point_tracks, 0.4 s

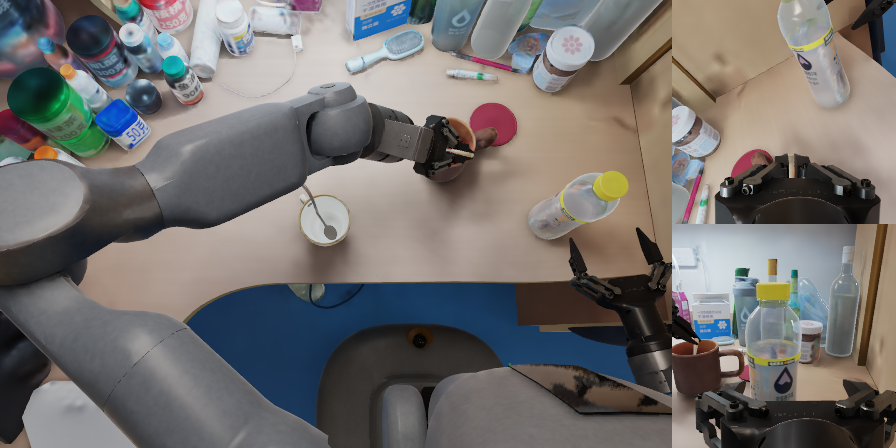R 422 13 731, -13 -88 45, 99 -15 -1, 103. L 224 -116 777, 76 4 64, -23 95 22, 7. Camera 855, -2 -23 -97
0: (635.0, 305.5, 0.676)
1: (564.2, 238.3, 0.731)
2: (641.7, 226.7, 0.730)
10: (423.6, 144.4, 0.700)
11: (467.2, 162.8, 0.780)
12: (471.9, 146.8, 0.774)

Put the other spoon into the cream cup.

10: (434.8, 125.1, 0.614)
11: (483.5, 145.5, 0.693)
12: (487.5, 132.2, 0.689)
